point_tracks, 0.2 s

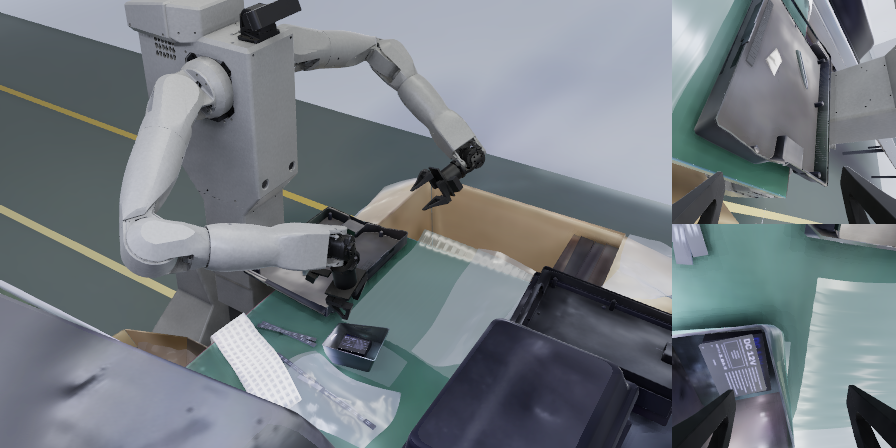R 35 207 1822, 13 75 65, 45 -63 63, 67. L 255 -78 2189, -79 60 -16, -54 -79 -30, 71. Camera 1309, 0 -83 -56
0: (344.2, 272.6, 1.743)
1: (342.4, 318.2, 1.794)
2: (357.3, 294.1, 1.849)
10: (450.0, 175.2, 2.208)
11: (412.5, 186.4, 2.175)
12: (427.4, 210.2, 2.202)

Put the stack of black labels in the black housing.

0: (342.5, 278.6, 1.730)
1: (341.9, 324.7, 1.779)
2: (356.7, 300.2, 1.835)
10: (450.1, 175.2, 2.208)
11: (412.4, 186.2, 2.175)
12: (427.6, 210.4, 2.203)
